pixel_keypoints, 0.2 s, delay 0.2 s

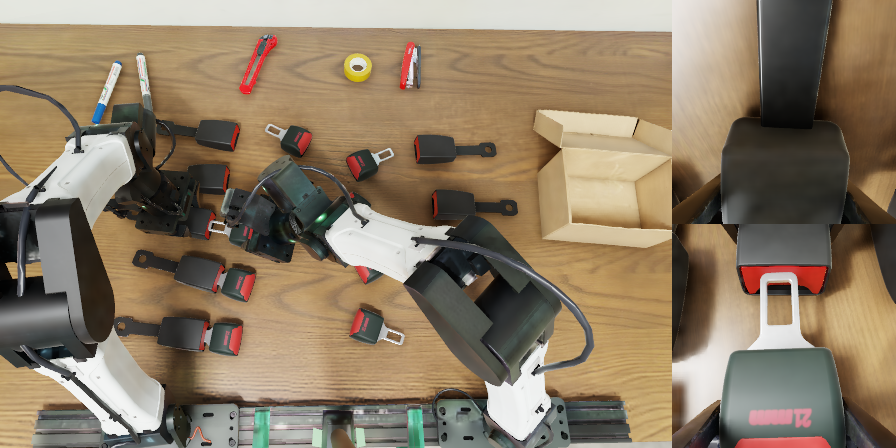R -146 15 797, -68 12 73, 19 -93 32, 51. L -255 -6 805, 17 36 92, 17 -93 34, 49. Camera 788, 3 -33 -94

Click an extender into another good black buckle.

R443499507398522510402499494 L322452501363487490358508509
